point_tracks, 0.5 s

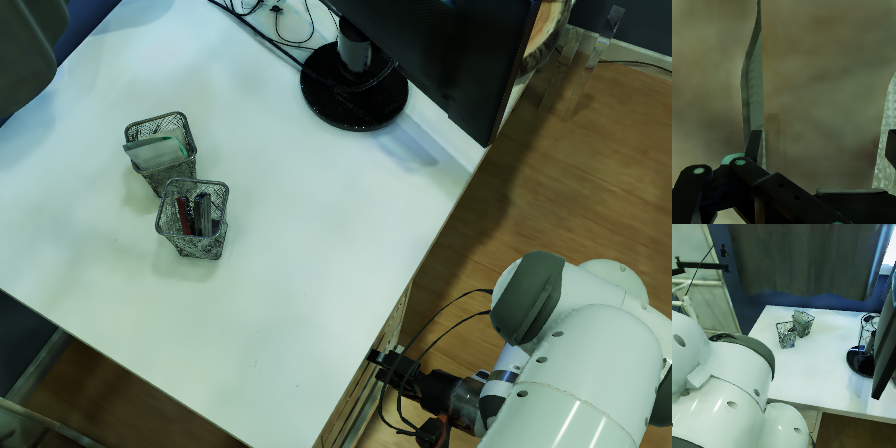R 62 247 1281, -84 -29 46, -25 -55 -80, 88. Camera 1051, 0 -44 -90
0: (431.9, 389.3, 1.225)
1: (377.5, 374.4, 1.324)
2: (364.4, 350.4, 1.238)

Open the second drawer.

0: (423.9, 388.2, 1.252)
1: (371.5, 373.1, 1.351)
2: (358.5, 348.9, 1.265)
